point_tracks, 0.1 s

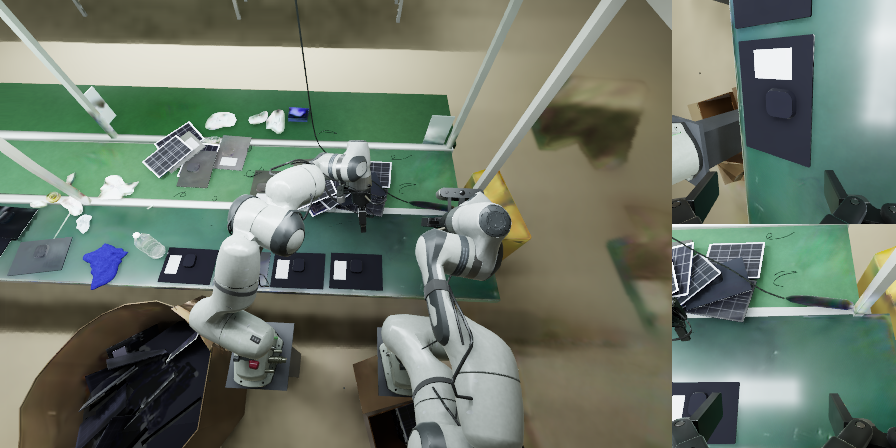R 341 -2 972, 3 0 100, 100 5 -3, 88. L 111 12 1230, 9 89 46, 4 -46 89, 88. Camera 1265, -1 -48 -88
0: (453.8, 223.2, 0.852)
1: (423.9, 222.6, 0.974)
2: (457.4, 224.2, 0.970)
10: (361.6, 200.1, 1.175)
11: (362.5, 221.0, 1.278)
12: (363.4, 233.3, 1.182)

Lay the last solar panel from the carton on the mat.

done
